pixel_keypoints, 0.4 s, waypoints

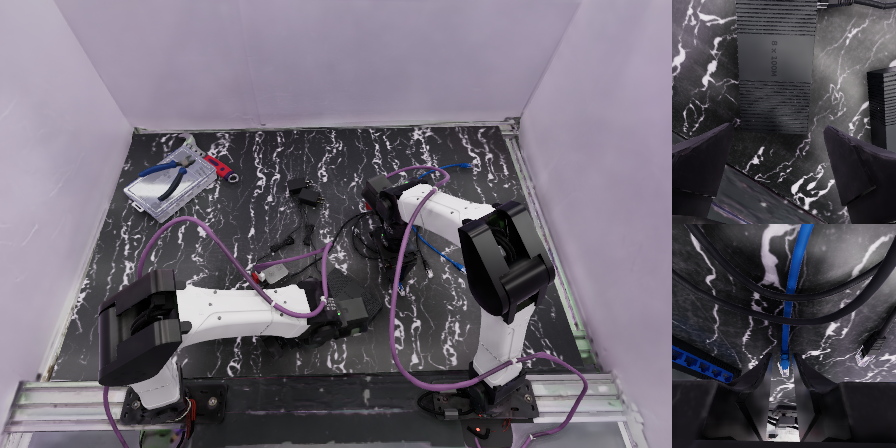R 138 116 898, 2 56 83, 96 -25 15, 20. L -87 212 810, -36 6 93, 80 -50 34, 86. Camera 843, 0 -53 -84

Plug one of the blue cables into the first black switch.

R566538509549580508568572510 L474667435477625444435668446
